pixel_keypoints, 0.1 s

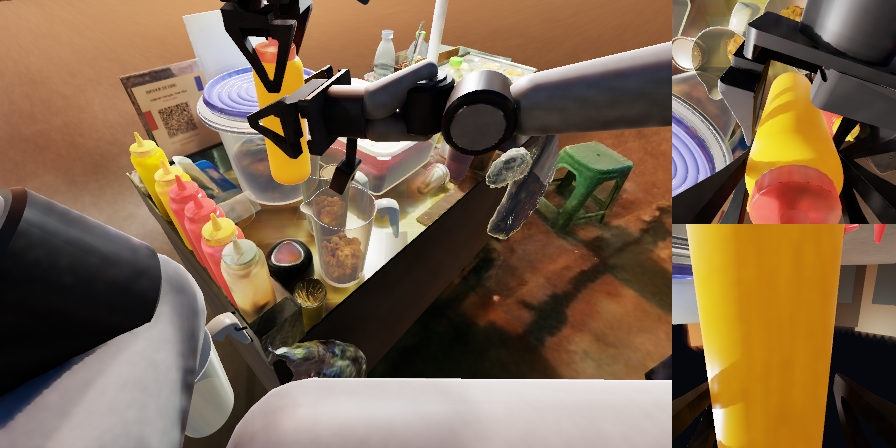R -80 -150 393, -88 -20 43, -44 65 -62, 75. L -67 -181 361, 0 70 71, -15 71 -69, 56. Base. Camera 499, 0 -70 -71

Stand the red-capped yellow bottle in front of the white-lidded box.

R523333505451315474429340542 L426105499440283539447268461
